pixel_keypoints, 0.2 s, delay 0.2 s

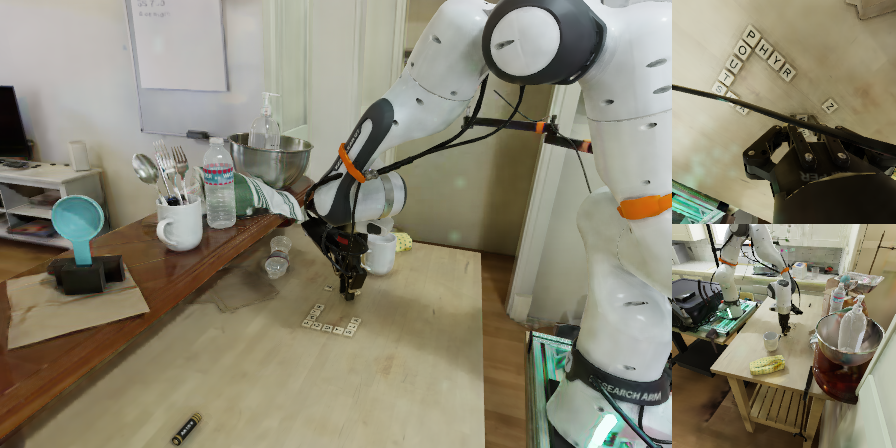R 26 161 964, -5 93 37, -38 -36 85, 31. Camera 517, 4 -93 -37

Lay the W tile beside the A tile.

R514532501514607504507594498
